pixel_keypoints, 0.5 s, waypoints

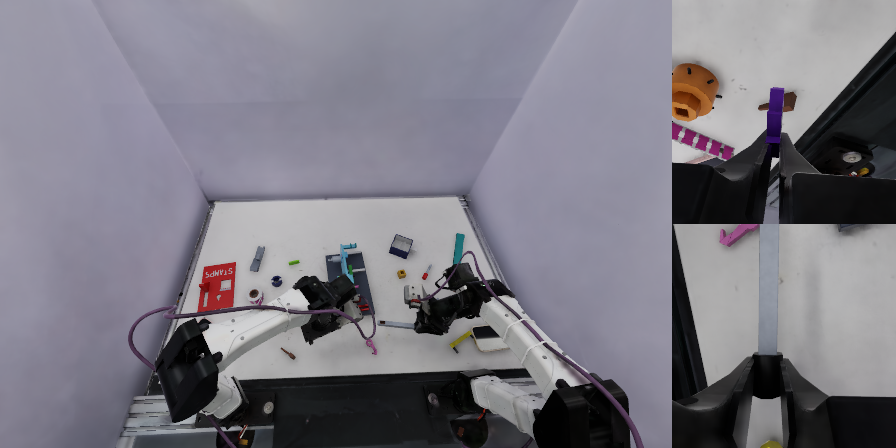R 234 290 752, -66 47 58, 14 -69 71, 20. L -73 308 732, 1 60 80, 39 73 -55, 7. Camera 878, 0 -62 -79

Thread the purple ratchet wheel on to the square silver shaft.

R606595320554606335558596332 L400676303431681350426672343
